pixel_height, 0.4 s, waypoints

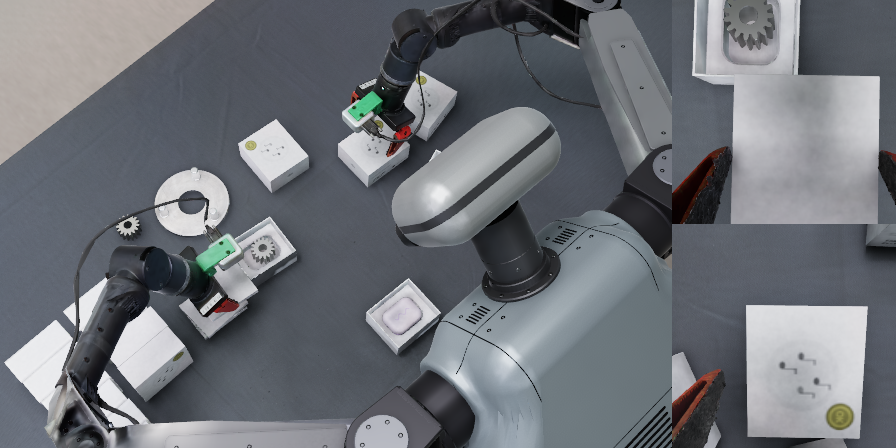R 65 1299 795, -26 94 -22, -64 0 77, 91. L -193 1291 496, 36 91 22, 60 -5 -80, 76. Camera 1390, 0 90 43, 100 0 0

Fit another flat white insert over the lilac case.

R373134090500501499501 L225283123498503501459
